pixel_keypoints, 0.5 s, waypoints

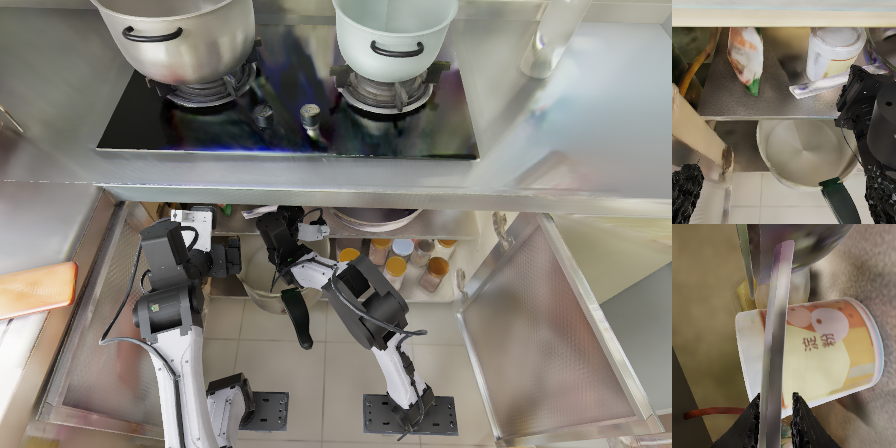R -112 -56 1000, 6 -70 72, -20 69 69, 17. L -246 35 769, 3 -36 93, 100 4 -2, 94. Camera 1218, 1 -53 -84

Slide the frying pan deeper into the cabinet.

R452516502461463507461472495 L356568500
